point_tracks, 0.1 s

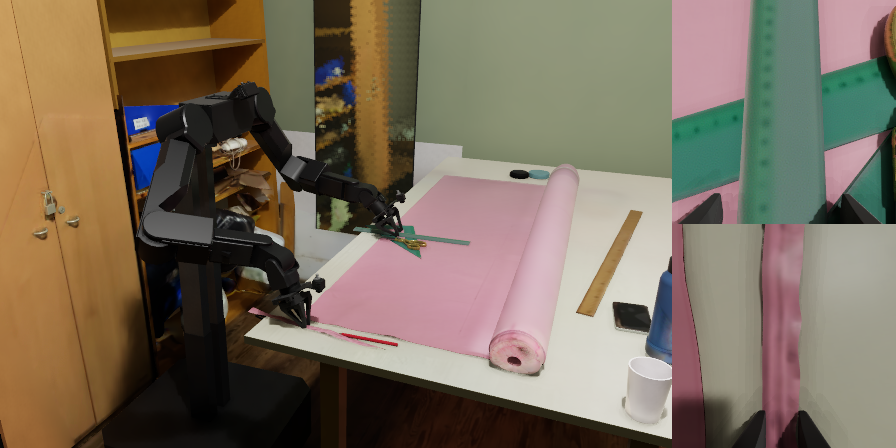R -80 253 1591, 37 92 11, -49 30 -82, 14. L 220 25 2204, 63 78 3, -35 32 -88, 53. Camera 796, 0 -94 -34
0: (286.8, 279.9, 1.577)
1: (308.2, 319.7, 1.605)
2: (301.1, 325.4, 1.577)
10: (376.6, 204.8, 2.200)
11: (395.1, 234.5, 2.171)
12: (400.4, 227.7, 2.236)

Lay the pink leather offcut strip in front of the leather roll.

0: (286.9, 279.4, 1.575)
1: (307.5, 319.9, 1.600)
2: (301.9, 324.3, 1.578)
10: (376.9, 204.1, 2.198)
11: (395.5, 233.7, 2.169)
12: (400.8, 226.9, 2.235)
